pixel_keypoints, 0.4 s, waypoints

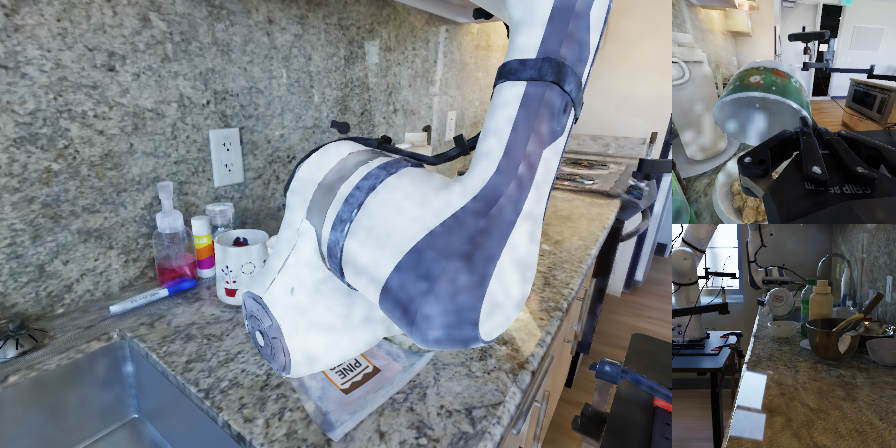R 204 28 502, 75 -16 64, 66 23 -71, 6. Camera 330, 0 -95 -32

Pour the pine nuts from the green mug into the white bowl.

R628460496659494508674499517
